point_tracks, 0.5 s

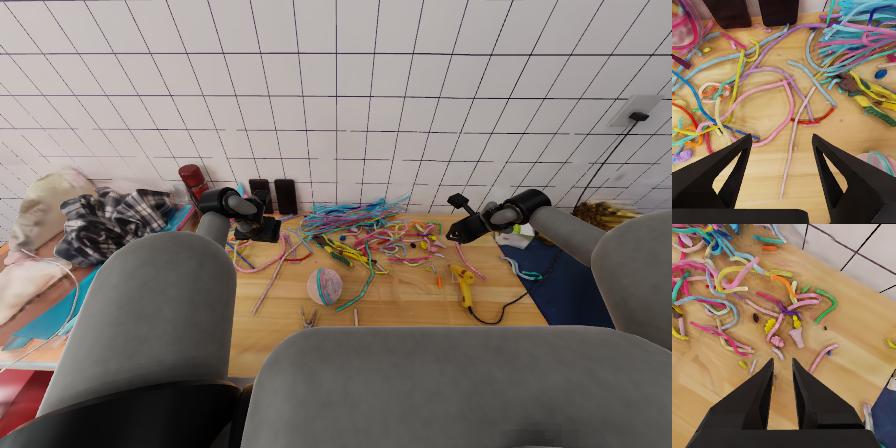R 381 38 701, -23 34 91, 88 -33 35, 23. L -218 38 663, 3 34 94, 100 7 -6, 74. Base. Camera 631, -1 -70 -71
0: (483.4, 223.0, 0.592)
1: (447.4, 237.9, 0.694)
2: (456.4, 233.3, 0.709)
10: (249.7, 222.7, 0.550)
11: (280.5, 237.3, 0.660)
12: (251.1, 235.1, 0.666)
base: (0.000, 0.000, 0.000)

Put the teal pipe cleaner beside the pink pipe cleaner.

0: (477.4, 224.5, 0.590)
1: (440.5, 243.0, 0.680)
2: (445.7, 235.3, 0.703)
10: (249.8, 222.8, 0.550)
11: (280.7, 237.4, 0.660)
12: (250.9, 235.2, 0.666)
base: (0.000, 0.000, 0.001)
